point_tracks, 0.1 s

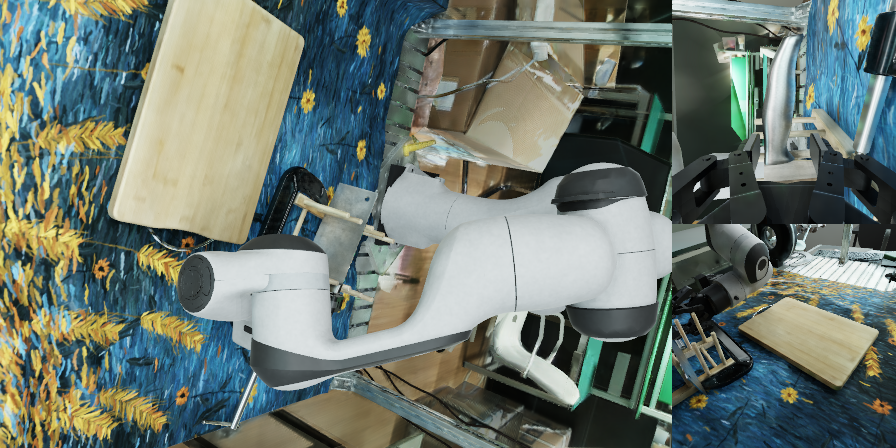R -23 121 963, 44 15 88, -86 -21 47, 45. Camera 634, 78 22 -58
0: (285.4, 291.9, 0.857)
1: (338.8, 300.7, 0.948)
2: (306.2, 290.3, 0.978)

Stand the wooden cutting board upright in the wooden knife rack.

0: (276.3, 287.8, 0.819)
1: (330.0, 300.2, 0.912)
2: (296.2, 287.9, 0.940)
